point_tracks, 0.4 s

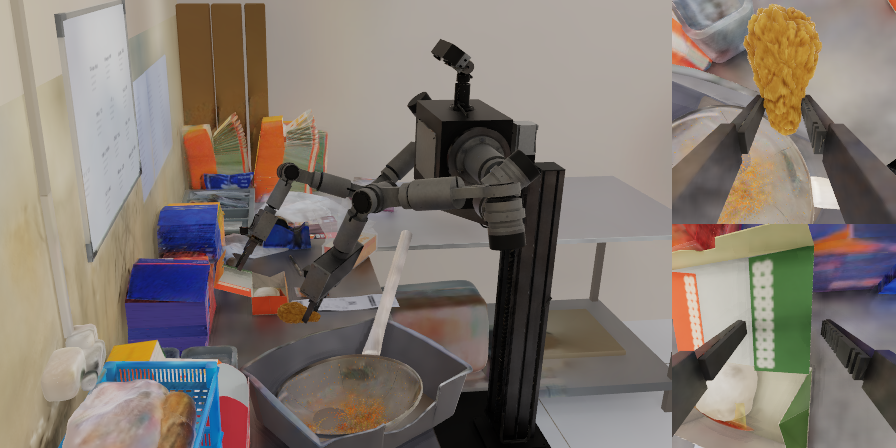R -278 119 2004, -48 88 -5, -20 -5 98, 63. L -55 195 1507, -36 78 52, 46 -34 82, 30. Camera 885, 0 -94 -34
0: (260.1, 228.7, 2.011)
1: (241.0, 266.6, 1.964)
2: (239.1, 263.5, 2.045)
10: (330.2, 272.7, 1.445)
11: (316.1, 308.6, 1.527)
12: (305.0, 318.7, 1.486)

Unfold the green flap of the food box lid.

0: (256.9, 230.1, 1.990)
1: (239.2, 270.7, 1.966)
2: (239.2, 262.8, 2.047)
10: (330.3, 272.8, 1.445)
11: (312.9, 311.6, 1.515)
12: (308.4, 315.7, 1.499)
